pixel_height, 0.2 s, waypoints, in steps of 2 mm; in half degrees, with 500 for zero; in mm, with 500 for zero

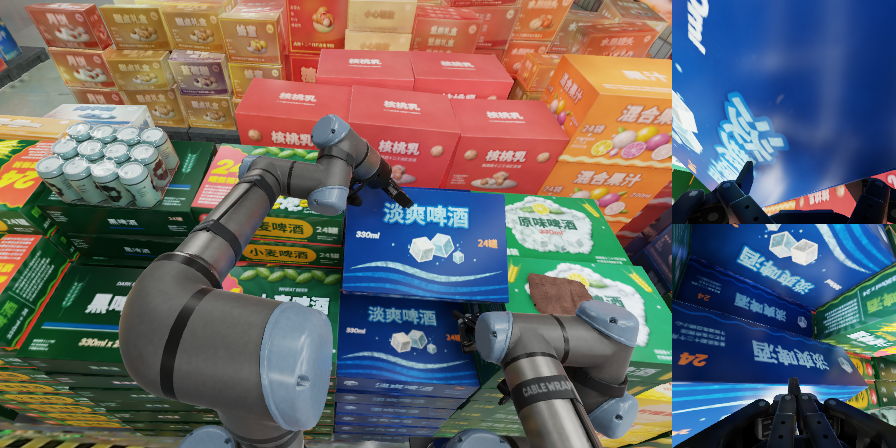R 295 706 363, -45 47 75, -85 3 -53, 0. L 189 607 657, 64 74 20, -39 8 92, 88. Camera 1857, 2 74 67, 100 -2 0

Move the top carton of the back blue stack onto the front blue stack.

R460320565495507492501 L402196625500500500499
